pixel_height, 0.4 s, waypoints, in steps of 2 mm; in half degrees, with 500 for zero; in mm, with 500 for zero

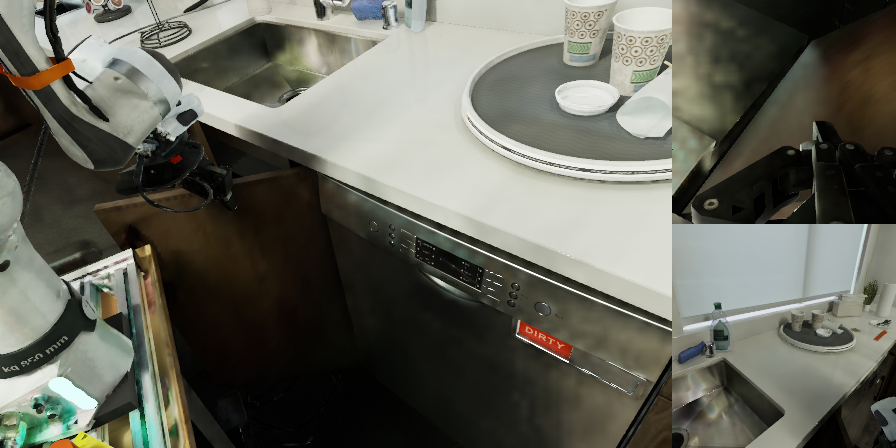R -294 512 659, 33 94 6, -87 28 40, 0. Camera 1207, -12 67 73, 98 17 0

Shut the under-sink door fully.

R231203347500500500499
